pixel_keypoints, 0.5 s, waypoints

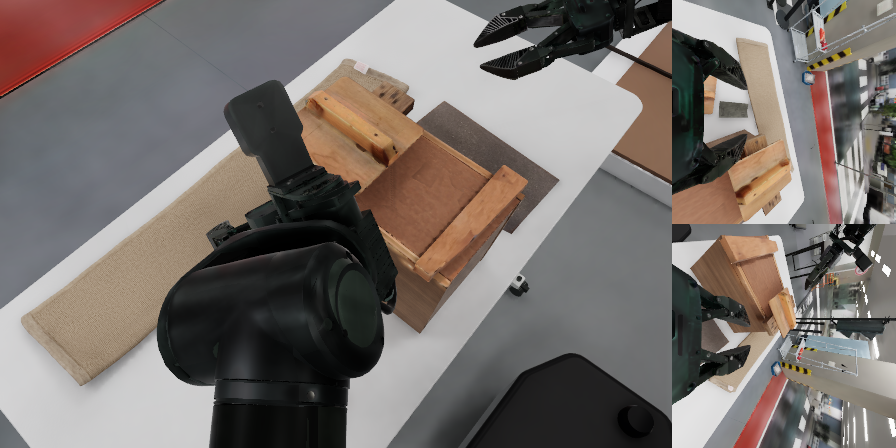R 210 -241 746, -90 26 33, -10 -90 43, 38. L -88 -19 614, -38 -13 92, 84 -47 28, 84. Camera 780, 0 -52 -85

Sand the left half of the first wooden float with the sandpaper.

R702158483630255488614213483 L442561572453505559379561563
